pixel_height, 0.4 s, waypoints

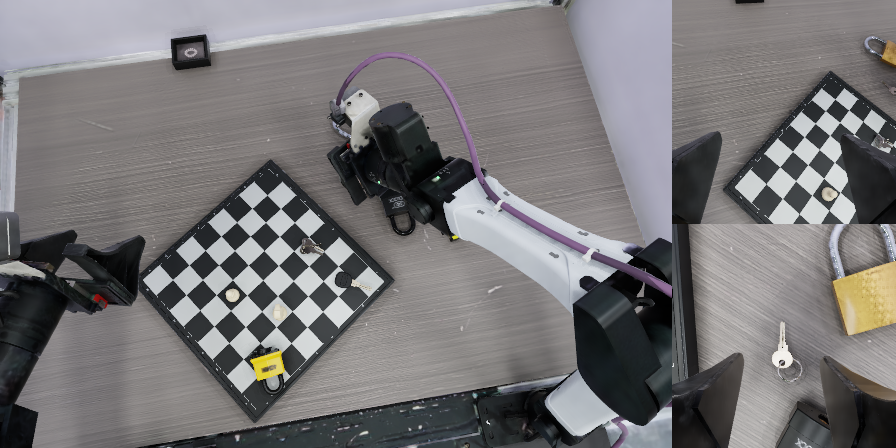R 37 693 287, -49 70 52, 74 2 67, 58. L -281 509 120, 15 32 93, 98 -17 -10, 87. Camera 755, 0 96 27, 100 0 0

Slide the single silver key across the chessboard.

R354163065503502500499 L098240246500500500500
